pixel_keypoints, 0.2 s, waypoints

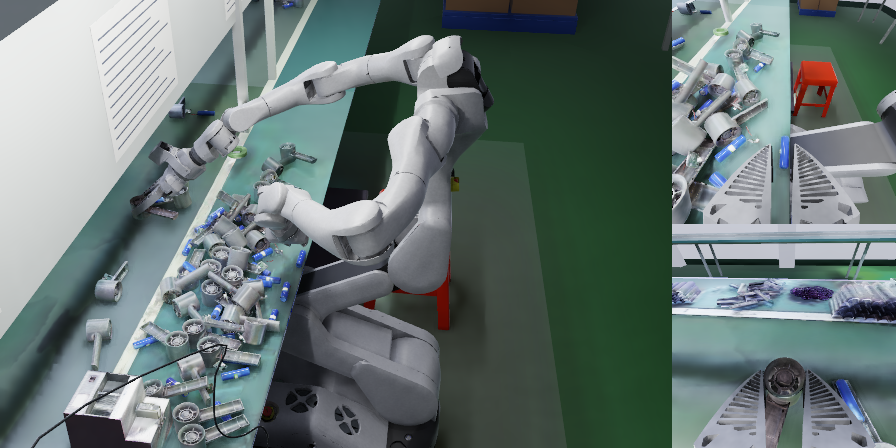R -565 -56 2142, -75 53 39, 4 -56 83, 57. L -105 48 1965, 11 26 96, 99 3 -12, 29. Base. Camera 1234, 0 -83 -56

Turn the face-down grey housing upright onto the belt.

R333437500303480503308463497 L455510502472529501451527502 B500500500
